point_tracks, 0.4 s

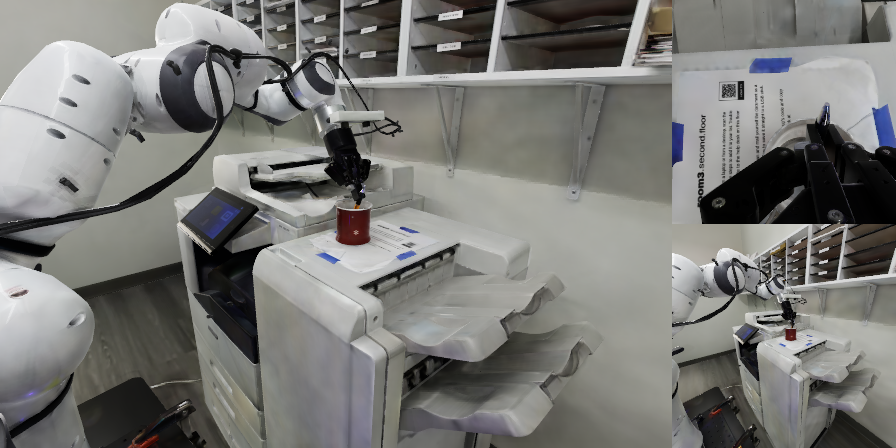R 54 -71 857, 32 93 -15, -81 19 -56, 10. Camera 347, 1 -94 -34
0: (342.4, 149.5, 0.875)
1: (363.4, 193.7, 0.865)
2: (353.6, 195.5, 0.848)

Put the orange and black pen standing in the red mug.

0: (342.5, 153.2, 0.882)
1: (362.8, 197.0, 0.869)
2: (355.2, 198.5, 0.856)
